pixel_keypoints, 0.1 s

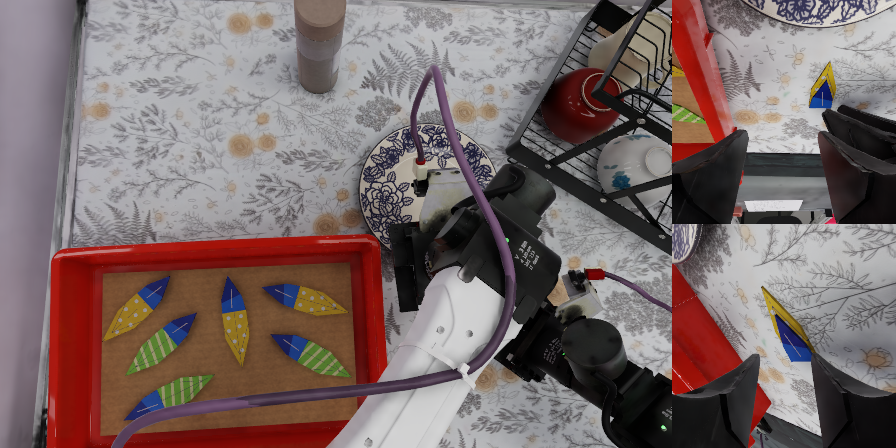R 208 160 682, -48 -31 82, 64 51 57, 44. L 124 87 606, -3 11 99, 99 -9 4, 58. Camera 723, 5 -13 -99

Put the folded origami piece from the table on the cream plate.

R707739459625655490677677481 L556622462575624467513587474
